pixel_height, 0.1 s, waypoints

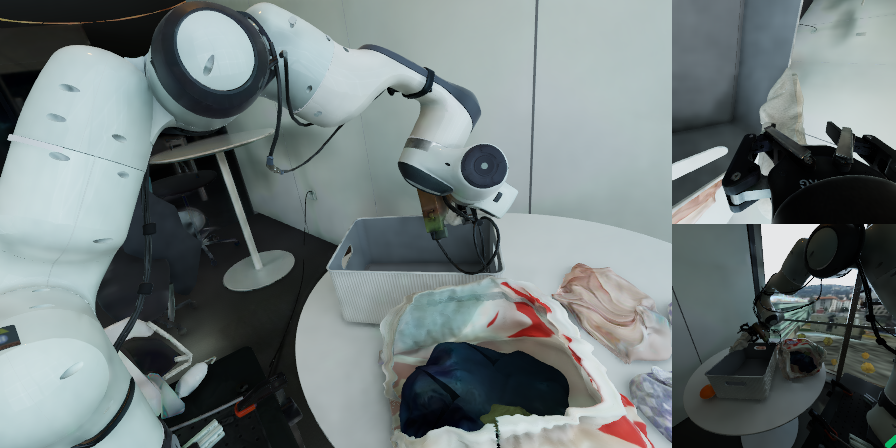R 251 328 795, 15 48 86, -3 -87 49, 87. Camera 556, -8 40 92, 98 20 0

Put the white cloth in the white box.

R465193232505523495501
